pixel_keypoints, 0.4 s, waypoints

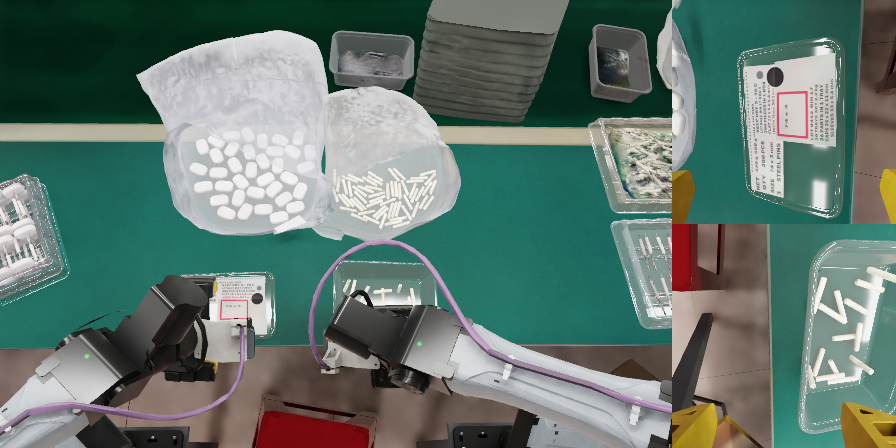R 78 180 758, -4 16 99, -1 -99 16, 59. L -189 148 762, 25 -4 97, 0 100 4, 91. Camera 869, 3 -40 -91

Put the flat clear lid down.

R568689482553720486553633485 L330678494376704495376590496
